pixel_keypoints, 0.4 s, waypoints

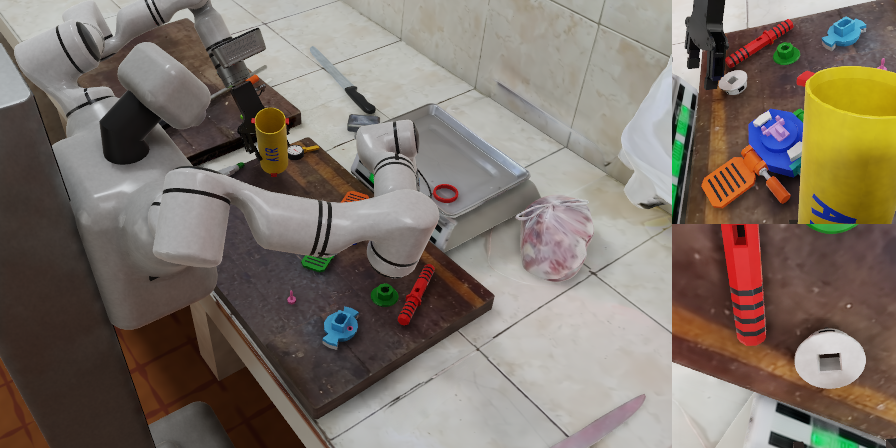R 145 -15 1339, 20 33 93, -91 -28 29, 58. L -129 -153 1403, 44 88 18, -85 47 -24, 58. Camera 1010, 0 -73 -68

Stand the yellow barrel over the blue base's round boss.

R568454500595498499555479501 L421308488433401481461382485
